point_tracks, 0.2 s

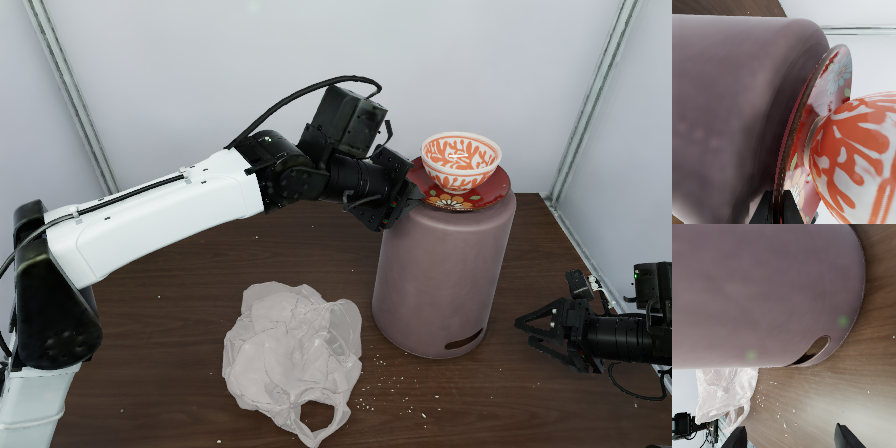R 301 168 656, -70 11 71, 60 63 49, 54. L 116 -40 615, 74 9 67, 41 -85 -34, 4. Camera 661, -1 -78 -63
0: (621.6, 339.2, 0.571)
1: (521.4, 320.3, 0.638)
2: (539.3, 344.4, 0.674)
10: (358.3, 184.0, 0.534)
11: (420.1, 189.1, 0.611)
12: (412.3, 203.6, 0.619)

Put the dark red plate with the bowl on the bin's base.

0: (621.6, 339.1, 0.571)
1: (521.3, 320.1, 0.638)
2: (539.4, 344.3, 0.674)
10: (359.0, 186.0, 0.537)
11: (419.3, 194.0, 0.615)
12: (412.6, 205.9, 0.621)
